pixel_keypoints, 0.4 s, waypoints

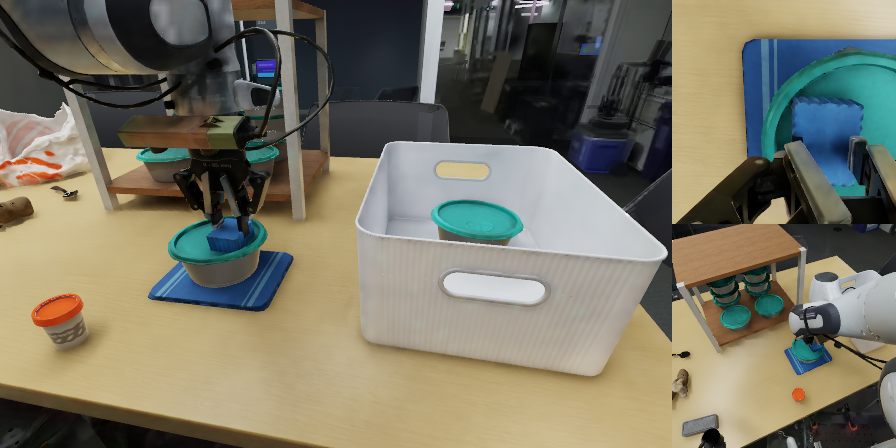R -157 7 538, 3 89 45, -98 -6 18, 36. Camera 338, -2 -89 -46

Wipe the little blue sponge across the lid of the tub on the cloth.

R390390516409507521396505508
